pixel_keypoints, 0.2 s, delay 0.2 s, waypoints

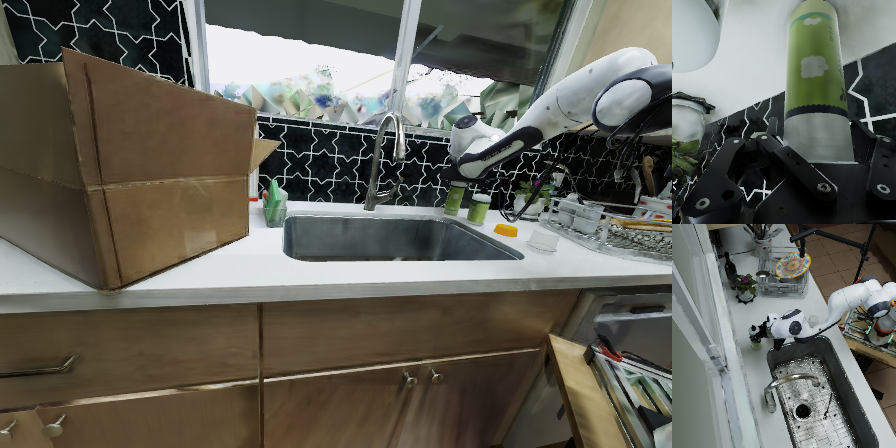R 554 -178 1045, 35 47 81, -82 -25 51, 75. Camera 510, 10 -94 -33

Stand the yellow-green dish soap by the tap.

R624413501629440510615437493
